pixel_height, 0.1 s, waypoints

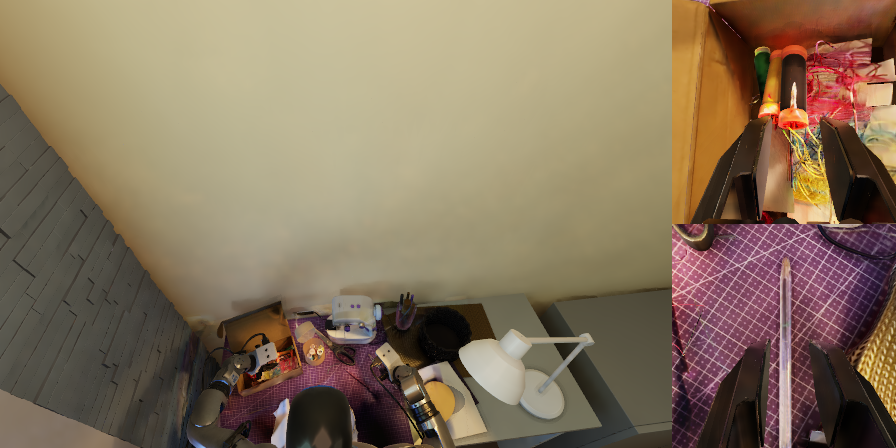R 124 1080 389, -34 80 49, 79 -4 61, 22. L -235 1069 414, 52 76 39, 38 20 -90, 27. Camera 1122, -2 72 69, 100 3 0

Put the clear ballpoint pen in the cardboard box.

R384367042500500501499 L272358070500501500501
